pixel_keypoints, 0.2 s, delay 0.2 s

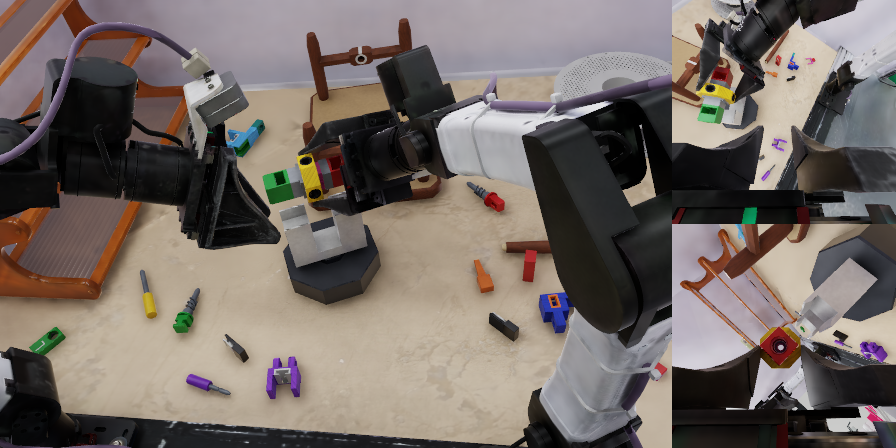R -21 -61 781, -54 11 83, 27 96 4, 60. L -74 -7 645, 91 9 40, 30 53 -80, 45. Camera 701, -16 -67 -73

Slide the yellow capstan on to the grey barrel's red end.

R541412508479405508494480506 L312472500436516497424466503
